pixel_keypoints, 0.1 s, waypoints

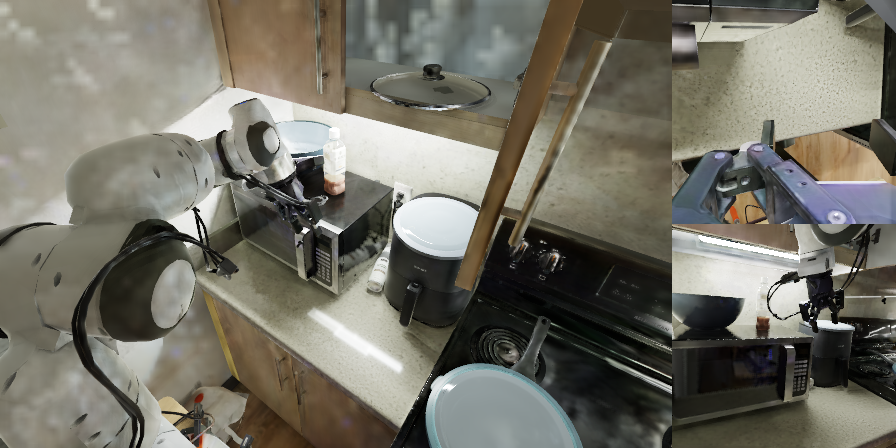R -71 21 878, 36 81 46, 72 7 -69, 70. Camera 883, 0 -80 -61

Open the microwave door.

R454443548454491555476503578
